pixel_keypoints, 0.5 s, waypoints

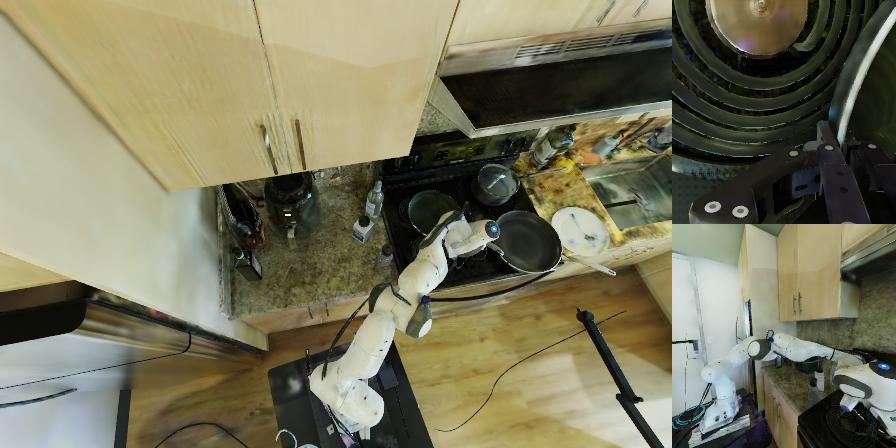R 523 66 1480, -17 14 98, -26 -96 9, 6. Camera 1446, 0 -44 -90

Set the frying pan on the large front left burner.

R625519471612518475611516473
